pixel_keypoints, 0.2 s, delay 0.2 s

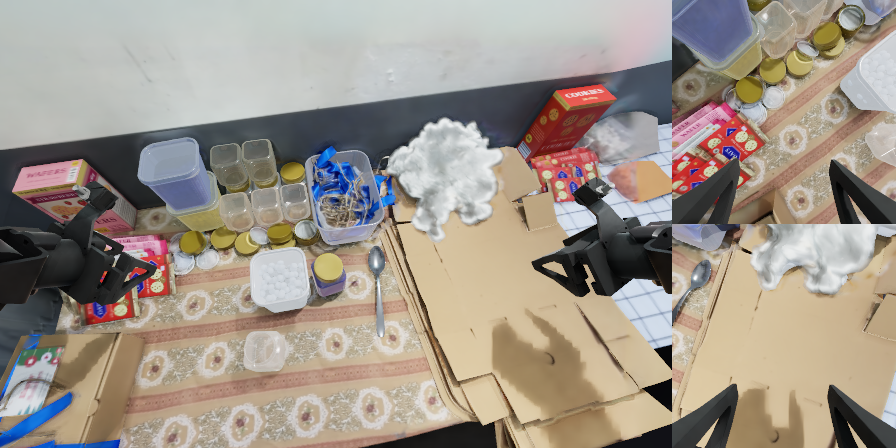R 344 48 466, -23 9 97, 86 -44 25, 70. L -311 55 454, 23 9 97, 87 43 -24, 69. Base. Camera 628, 0 -50 -86

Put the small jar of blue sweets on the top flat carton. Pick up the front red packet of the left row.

R815547500698567499738525501 L204559500319575499276533501 B514500500
